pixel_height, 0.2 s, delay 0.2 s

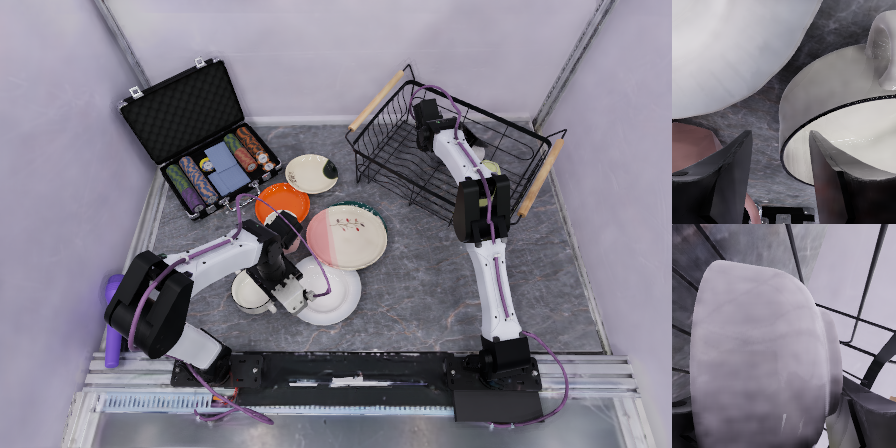R 355 882 714, 73 56 40, 46 -83 31, 50. L -190 928 380, 1 100 0, -73 1 -68, 39. Camera 969, -3 87 49, 100 3 0

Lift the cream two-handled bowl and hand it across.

R476151087501500500457 L271275038500499500501
